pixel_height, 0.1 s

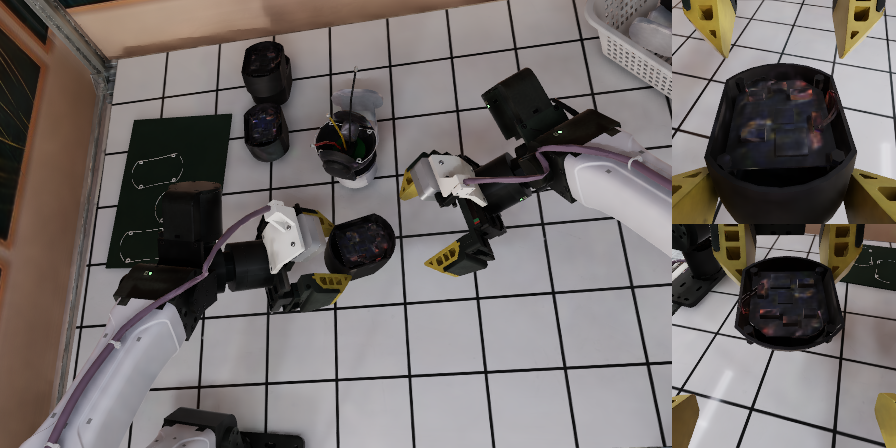R -44 734 295, -87 42 -25, -27 1 96, 89. L -151 734 266, 84 50 23, 26 0 -96, 58. Camera 877, -19 91 38, 98 20 0

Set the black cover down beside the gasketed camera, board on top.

R421227143500500500501 L335255143500500500483
